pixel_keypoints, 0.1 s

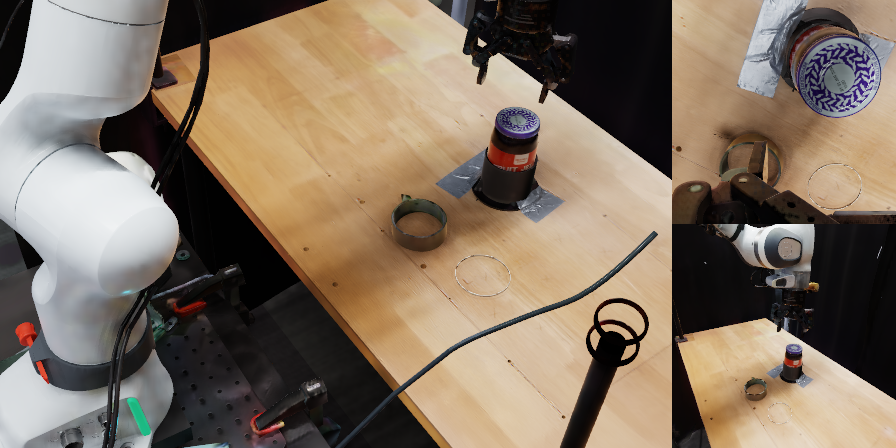R 246 -186 1279, -2 71 70, 89 32 -31, 87. Camera 973, 1 -71 -71

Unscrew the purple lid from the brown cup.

R695225538645314535719346536
